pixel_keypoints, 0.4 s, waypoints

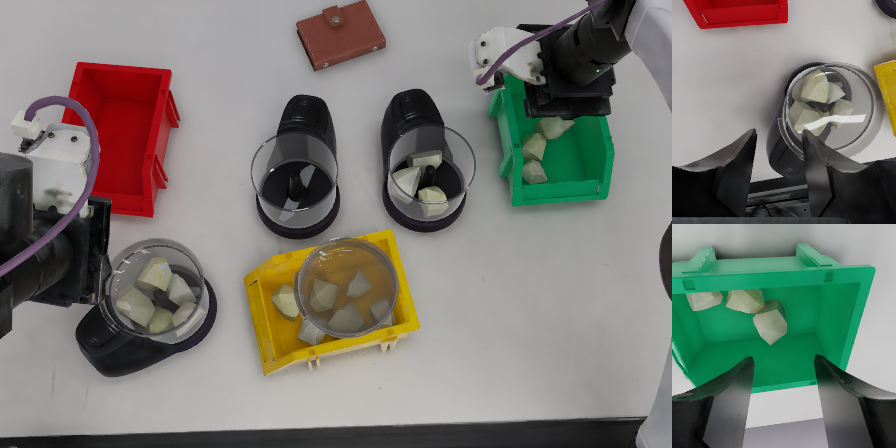R 269 -156 882, -22 22 95, -10 -97 20, 53. L -250 36 733, 10 -24 97, 99 16 -6, 40. Camera 868, 0 -36 -93

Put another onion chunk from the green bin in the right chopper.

R767264569721375553711304560 L190616500282563500221547500
